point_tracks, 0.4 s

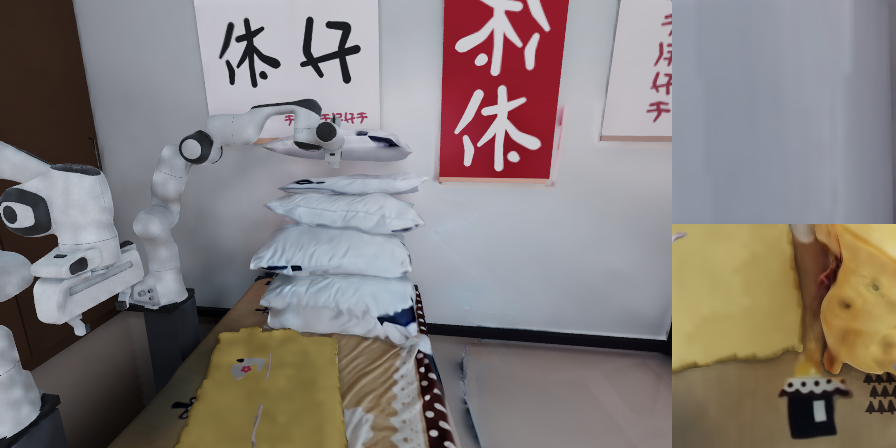R -453 178 638, 0 97 23, -15 23 -96, 78. L 9 -339 1413, 15 -7 99, -3 100 8, 16. Camera 801, 0 -97 -25
0: (92.7, 256.8, 0.610)
1: (123.0, 303.6, 0.685)
2: (80.8, 328.9, 0.591)
10: (333.6, 140.3, 1.295)
11: (337.9, 149.6, 1.415)
12: (338.2, 141.1, 1.412)

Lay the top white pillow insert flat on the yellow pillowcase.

10: (331.2, 139.8, 1.267)
11: (336.4, 147.1, 1.386)
12: (336.5, 142.3, 1.384)
